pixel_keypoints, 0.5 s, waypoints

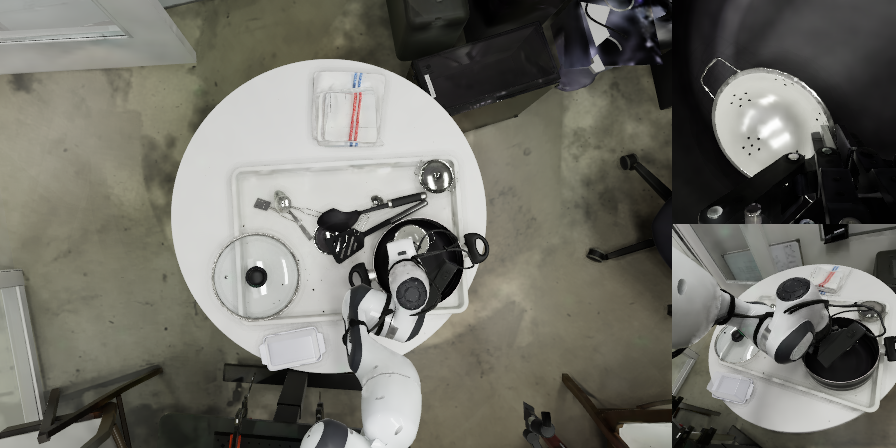R 186 89 1469, 8 -18 98, -51 84 20, 7. Camera 1526, 0 -4 -100

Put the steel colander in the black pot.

R568563505571535503562557506
